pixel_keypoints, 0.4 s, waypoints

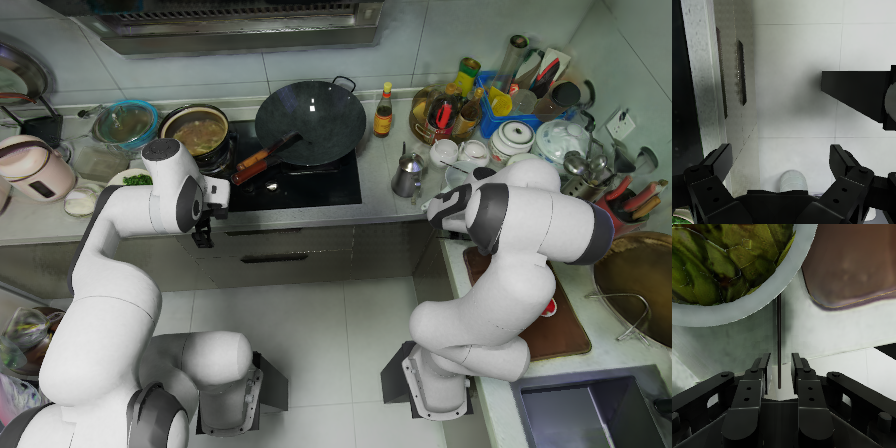R 400 29 1259, 1 48 88, -12 87 -48, 19. L -329 15 975, -1 47 88, 5 88 -47, 85. Camera 1173, -1 -48 -88

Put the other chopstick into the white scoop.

R623493524614512520614523524
